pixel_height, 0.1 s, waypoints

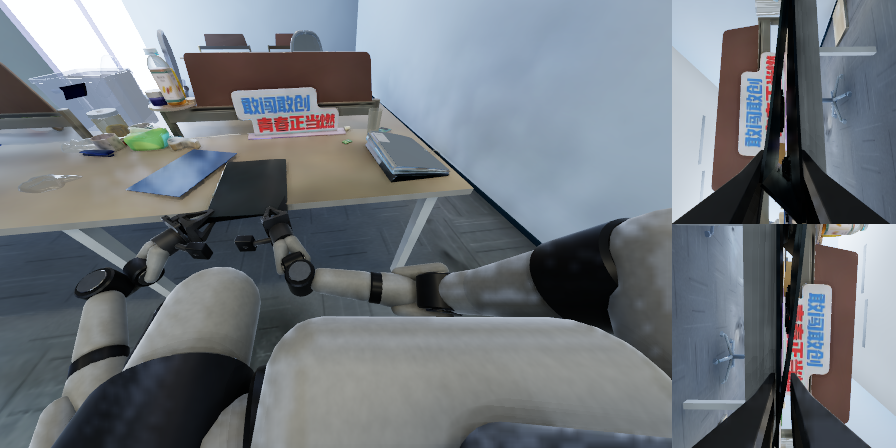R -193 377 415, -49 0 87, 0 -100 0, 10. L -354 371 388, 52 0 86, -1 100 0, 24. Base. Camera 383, 0 72 69, 100 0 0

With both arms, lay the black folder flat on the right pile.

R270208017499500499490 L210213023500501500476 B500500501
